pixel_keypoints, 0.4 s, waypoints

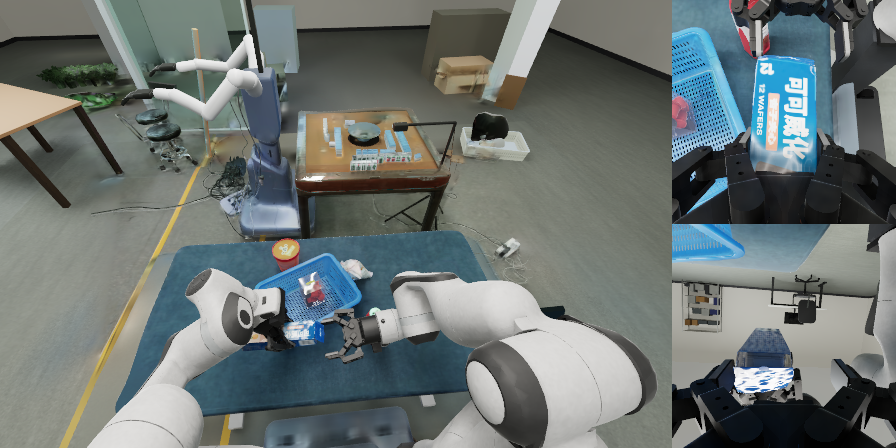R -31 329 825, -98 19 -3, 17 75 -63, 85. L -131 311 819, 48 58 66, 9 71 -70, 50. Camera 1063, 0 -70 -72

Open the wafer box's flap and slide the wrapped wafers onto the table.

R534662488491646490495703488 L427640500454671517454656483
